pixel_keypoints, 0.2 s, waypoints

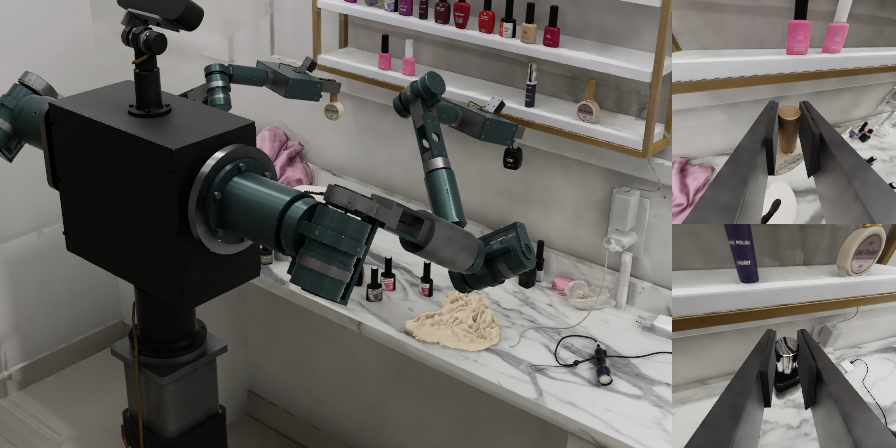R 345 -181 2000, 79 10 61, 54 36 -76, 15. L -8 -301 2250, 84 3 55, 50 36 -78, 15. Base. Head 0 37. Camera 1061, 0 -90 -43

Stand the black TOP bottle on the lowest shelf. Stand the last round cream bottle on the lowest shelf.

R647321487687334485695338490 L454256503503267505499264500 B500500500 E500500
